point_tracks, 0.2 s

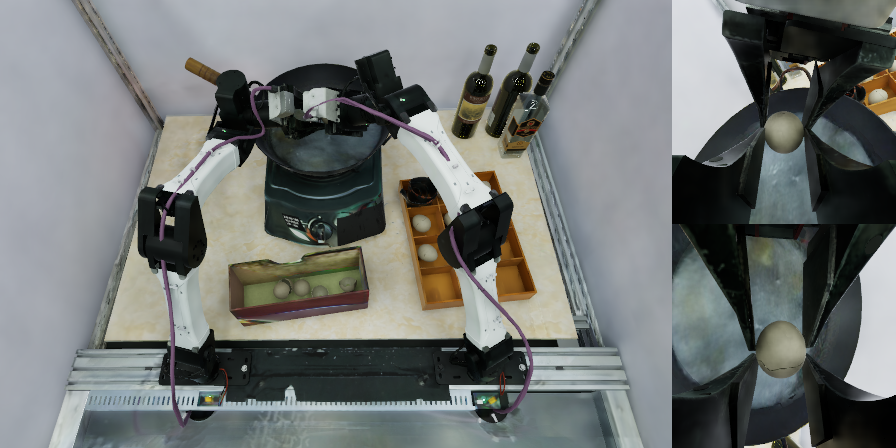R 2 -239 914, -67 -9 74, -2 -99 -14, 40. L -25 -238 894, 100 -7 -2, 7 100 -3, 38. Camera 959, -4 -48 -88
0: (376.4, 111.1, 0.825)
1: (337.0, 130.9, 0.918)
2: (336.5, 103.5, 0.909)
10: (270.3, 119.6, 0.897)
11: (325.6, 128.8, 0.893)
12: (323.9, 102.4, 0.895)

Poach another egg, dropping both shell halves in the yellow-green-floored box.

0: (385.0, 119.1, 0.814)
1: (346.3, 135.5, 0.910)
2: (347.4, 113.2, 0.905)
10: (252.4, 125.2, 0.860)
11: (310.0, 132.2, 0.860)
12: (308.4, 110.1, 0.861)
